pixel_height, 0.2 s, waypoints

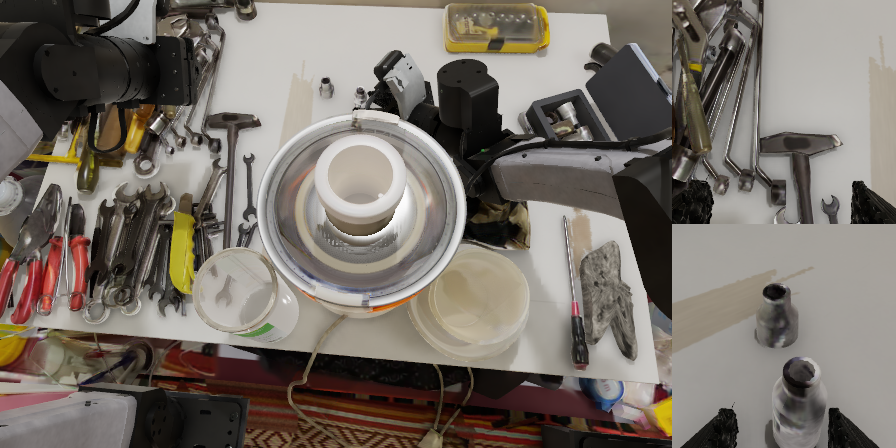R 23 571 391, -72 38 58, 63 2 78, 37. L -213 414 340, 6 78 62, 100 0 -9, 56. Camera 600, -4 94 33, 100 4 0

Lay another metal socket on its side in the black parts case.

R364099032503502501501 L173071186500500500501
